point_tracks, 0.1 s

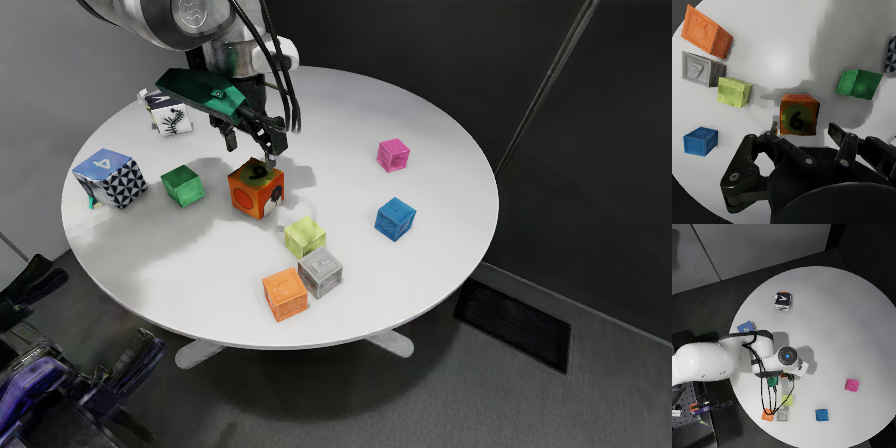R -155 -119 607, -7 66 75, -86 -42 29, 88. Camera 497, 7 -67 -74
0: (242.5, 97.3, 0.517)
1: (275.0, 170.1, 0.591)
2: (229.2, 148.8, 0.623)

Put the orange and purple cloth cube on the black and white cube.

0: (244.2, 99.2, 0.522)
1: (276.2, 171.7, 0.594)
2: (230.5, 150.3, 0.627)
